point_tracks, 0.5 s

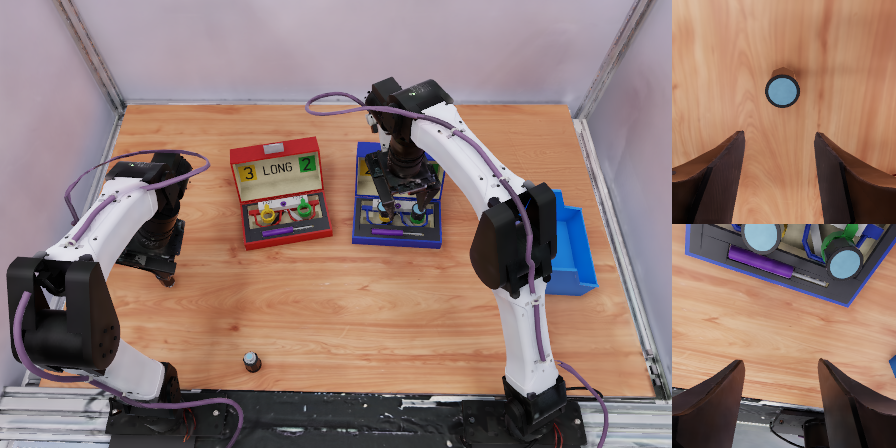R 128 -32 956, 1 45 89, 96 -25 12, 55. L -315 69 953, -41 47 78, 2 -85 53, 50. Camera 942, -2 -53 -85
0: (412.9, 171.7, 0.849)
1: (385.5, 211.9, 0.952)
2: (423.9, 201.8, 0.961)
10: (176.8, 231.1, 0.860)
11: (169.1, 244.7, 0.971)
12: (161.8, 278.4, 0.934)

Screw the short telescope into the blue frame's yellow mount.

0: (419.8, 169.3, 0.878)
1: (391.3, 221.6, 0.958)
2: (406.0, 193.3, 0.999)
10: (176.8, 231.2, 0.860)
11: (169.1, 244.8, 0.971)
12: (161.7, 278.5, 0.934)
